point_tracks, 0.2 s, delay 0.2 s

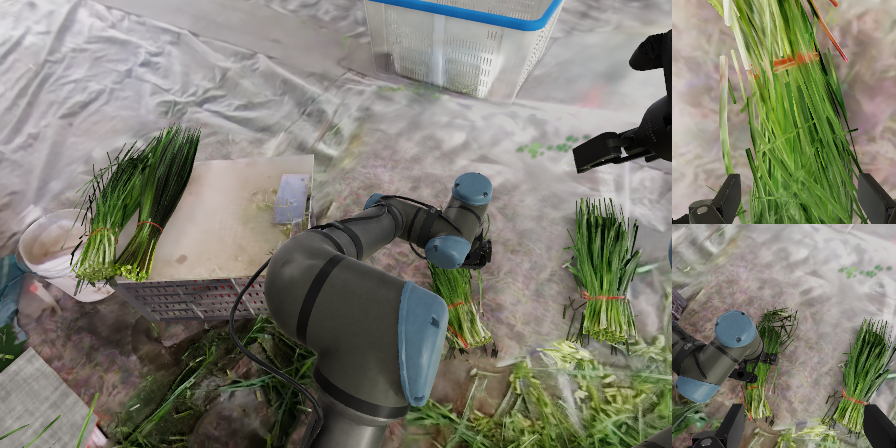R 377 -86 565, 6 14 99, 99 -16 -4, 88. L 308 108 1064, 11 60 80, -98 -5 17, 87. Camera 1046, -11 -59 -80
0: (678.5, 128.6, 0.446)
1: (572.1, 167.3, 0.567)
2: (651.8, 154.5, 0.563)
10: (461.8, 239.7, 0.968)
11: (434.3, 264.8, 1.073)
12: (477.3, 267.5, 1.054)

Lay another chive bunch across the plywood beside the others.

10: (457.3, 251.8, 1.011)
11: (431.2, 274.7, 1.116)
12: (472.6, 277.5, 1.098)
